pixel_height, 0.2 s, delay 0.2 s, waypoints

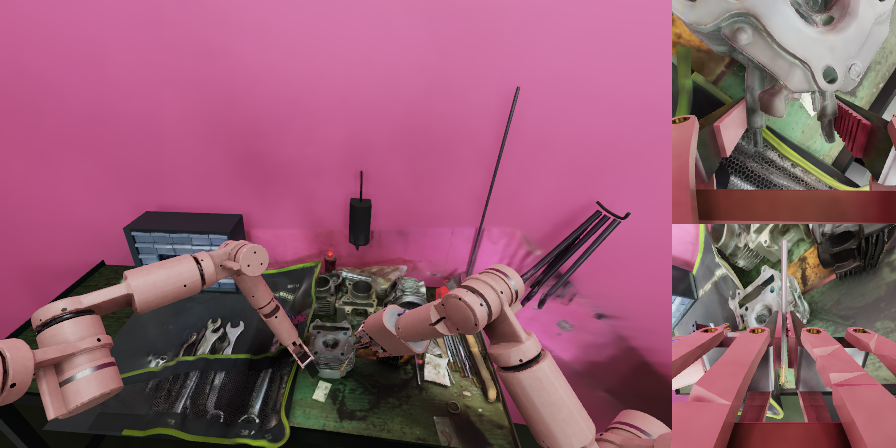R 53 558 460, -32 79 51, 75 54 -37, 4. L -67 660 482, 40 91 -6, 51 -28 -81, 64. Base. Camera 712, 0 50 86, 100 0 0

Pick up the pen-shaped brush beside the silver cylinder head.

R369352146486506502496 L307364053500500500459 B499500500
